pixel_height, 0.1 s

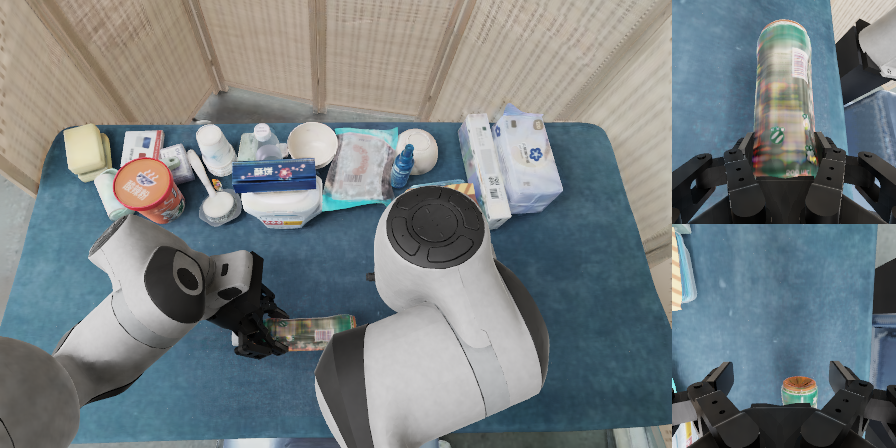R 116 589 101, 12 99 0, 2 0 -100, 85. L -85 724 67, 59 75 -29, 5 -40 -92, 52. Camera 841, 2 94 35, 100 -2 0

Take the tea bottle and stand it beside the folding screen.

R380293235499501498500 L295317135489502500488
